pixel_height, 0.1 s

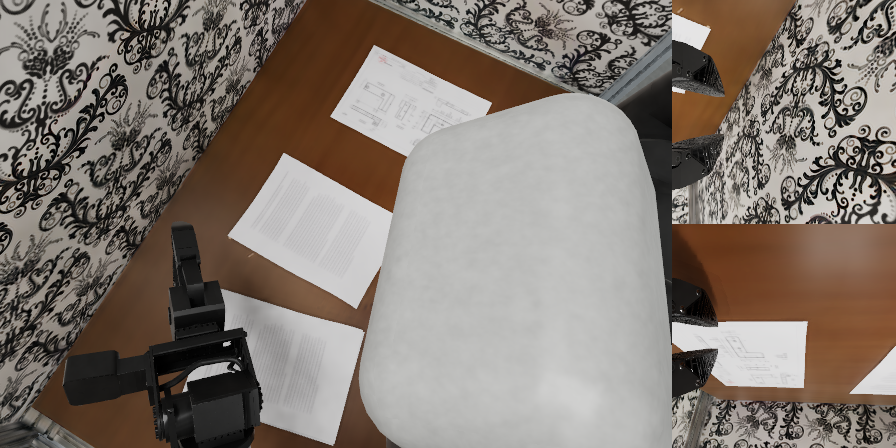R 318 844 399, -75 50 43, -44 -87 25, 21. L -214 592 134, -38 48 79, 20 -79 58, 38. Camera 886, 0 97 25, 100 0 0

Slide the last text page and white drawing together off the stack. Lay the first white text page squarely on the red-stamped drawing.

R493137059500500500501 L179239294500500500501
